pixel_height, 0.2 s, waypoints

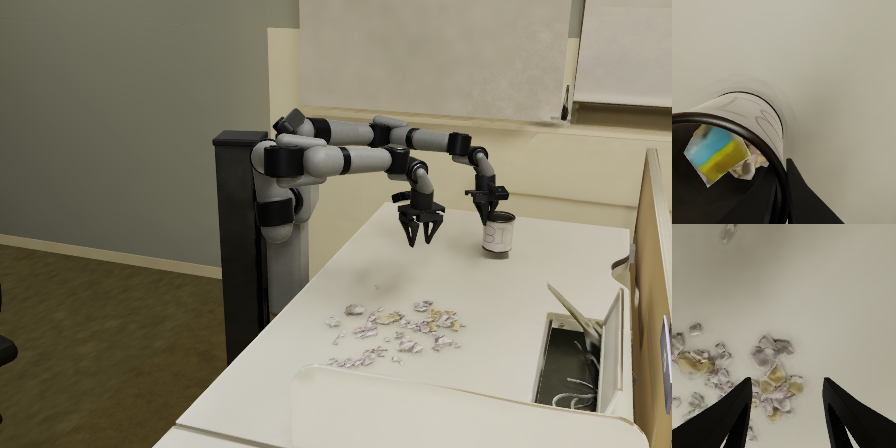R 209 670 1713, -1 100 0, 89 1 46, 44. L 426 712 1972, 4 98 -20, -97 0 -23, 5. Base. Camera 823, 0 34 94, 100 0 0

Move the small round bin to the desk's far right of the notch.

R420241153501500499499 L514228104500495500495 B500500500
